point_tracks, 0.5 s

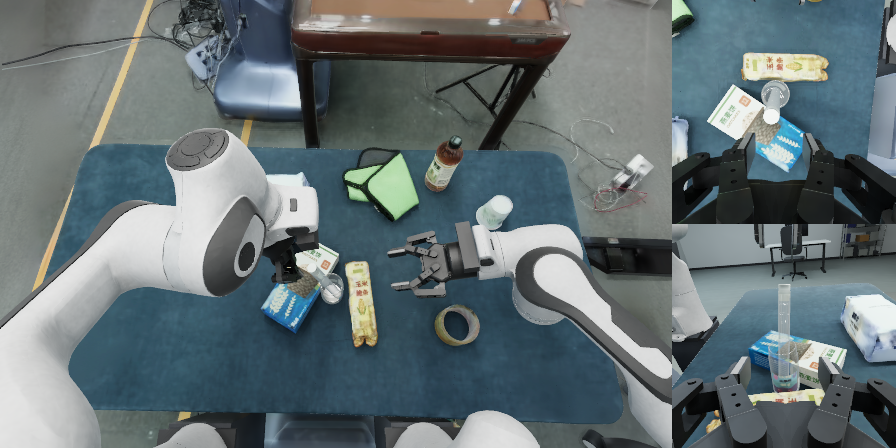R 126 95 753, -95 18 27, -4 -89 46, 61. L -74 67 661, 22 45 87, 6 88 -47, 43. Camera 918, 0 -38 -92
0: (455.5, 260.6, 0.721)
1: (398.4, 288.1, 0.735)
2: (394.0, 251.5, 0.772)
10: (271.4, 232.3, 0.558)
11: (295.9, 276.5, 0.647)
12: (295.6, 244.9, 0.676)

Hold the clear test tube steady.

0: (421.8, 259.9, 0.723)
1: (366.1, 288.2, 0.739)
2: (363.1, 252.1, 0.777)
10: (276.6, 230.7, 0.566)
11: (301.7, 274.4, 0.654)
12: (302.1, 243.0, 0.684)
